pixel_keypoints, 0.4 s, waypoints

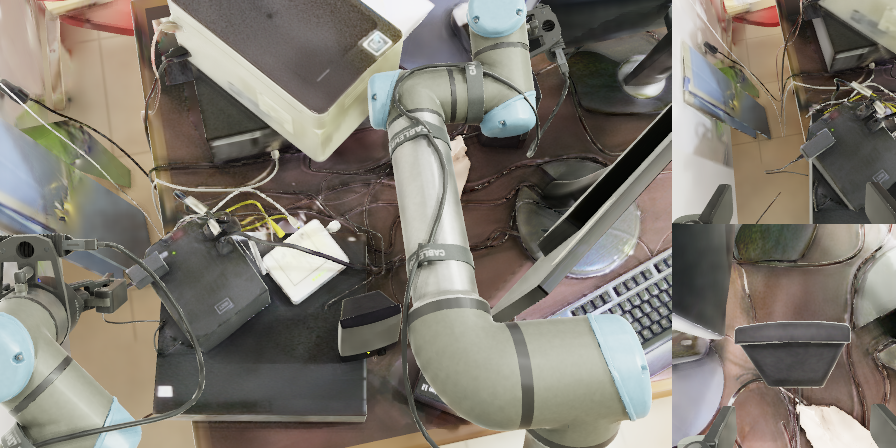R 274 -234 1387, 23 16 96, 29 93 -22, 88. L -329 73 1052, -5 -18 98, 100 -3 4, 87. Camera 1462, 0 -33 -94

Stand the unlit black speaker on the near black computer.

R664283568657276562677357563
